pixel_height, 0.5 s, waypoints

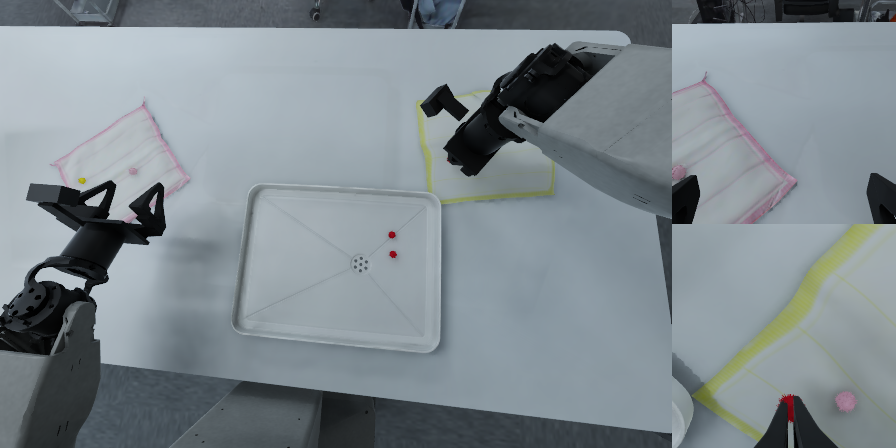R 188 479 217, -10 99 8, 68 1 73, 3. L -382 415 150, 7 37 93, 100 2 -9, 89. Camera 541, -7 98 19, 100 7 0

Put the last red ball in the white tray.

R390213072511499511497 L133188128
